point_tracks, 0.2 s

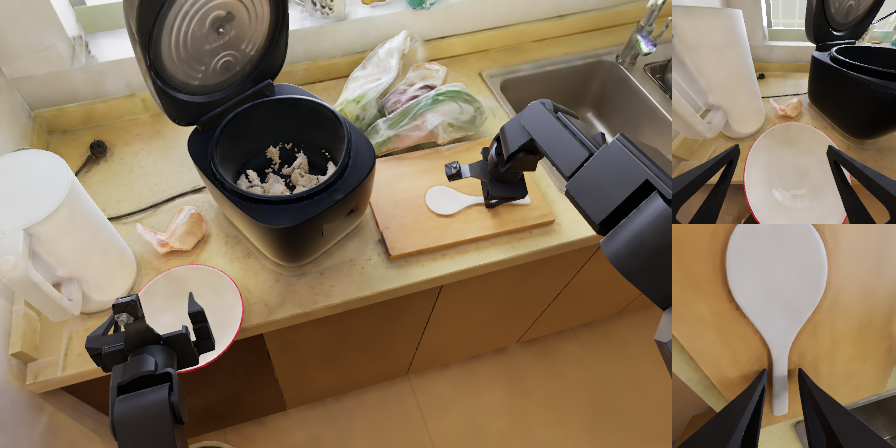R 295 -53 929, -1 45 89, -2 -89 45, 34. L -253 120 675, -26 -55 79, 96 -22 16, 99. Camera 773, 0 -56 -83
0: (510.4, 160.7, 0.822)
1: (491.8, 208.7, 0.917)
2: (487.1, 184.2, 0.941)
10: (151.5, 379.2, 0.580)
11: (198.0, 299.1, 0.684)
12: (110.9, 320.8, 0.665)

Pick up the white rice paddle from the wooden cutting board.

0: (510.4, 160.8, 0.822)
1: (491.6, 207.4, 0.918)
2: (487.4, 185.5, 0.940)
10: (151.5, 379.2, 0.580)
11: (197.7, 299.2, 0.684)
12: (110.8, 320.8, 0.665)
